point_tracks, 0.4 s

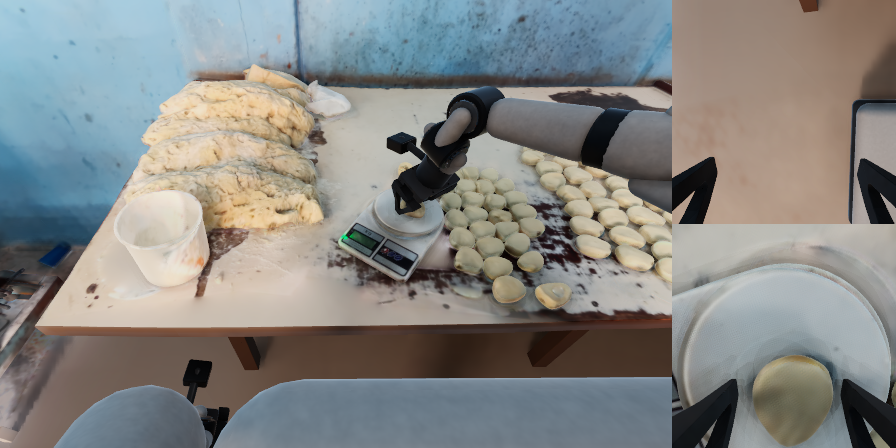R 156 -43 680, -19 48 86, 81 -41 41, 66. L -283 391 654, -23 41 88, 97 17 17, 89. Base. Camera 515, 0 -70 -72
0: (438.2, 165.9, 0.577)
1: (396.4, 211.1, 0.663)
2: (426.6, 194.9, 0.697)
10: (181.2, 430.7, 0.548)
11: (221.1, 424.1, 0.663)
12: (163.2, 420.0, 0.645)
base: (0.000, 0.000, 0.000)

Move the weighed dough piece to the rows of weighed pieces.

0: (438.6, 166.6, 0.577)
1: (400.4, 209.3, 0.667)
2: (423.1, 196.9, 0.693)
10: (181.2, 430.7, 0.548)
11: (221.1, 424.1, 0.664)
12: (163.3, 419.9, 0.645)
base: (0.000, 0.000, -0.001)
